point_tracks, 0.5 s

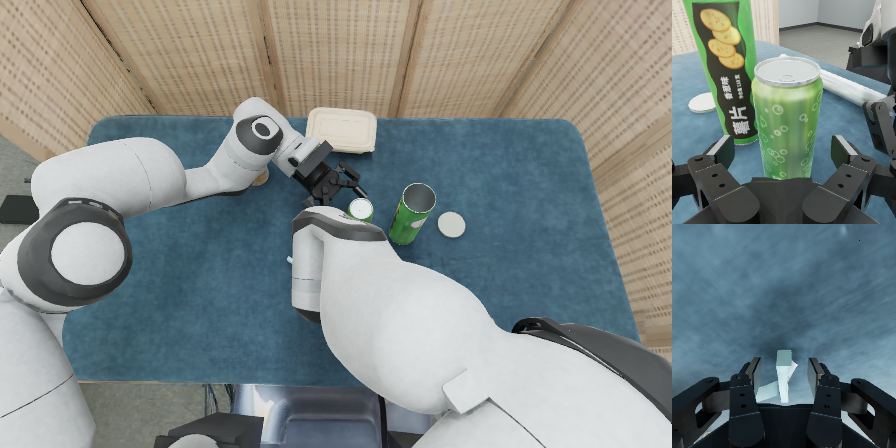R -55 115 844, -44 4 90, -56 76 -32, 42. L 37 -29 838, 71 68 15, -63 72 -28, 85. Camera 854, 0 -37 -93
0: (334.8, 278.0, 0.737)
1: (320.0, 262.8, 0.854)
2: (304.5, 284.2, 0.834)
10: (314.6, 175.1, 0.820)
11: (337.6, 227.9, 0.823)
12: (365.8, 195.7, 0.852)

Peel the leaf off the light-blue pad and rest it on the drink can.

0: (332.9, 276.3, 0.737)
1: (318.3, 261.0, 0.854)
2: (302.7, 282.3, 0.835)
10: (298.2, 165.3, 0.808)
11: (306.6, 223.1, 0.821)
12: (344.0, 198.8, 0.844)
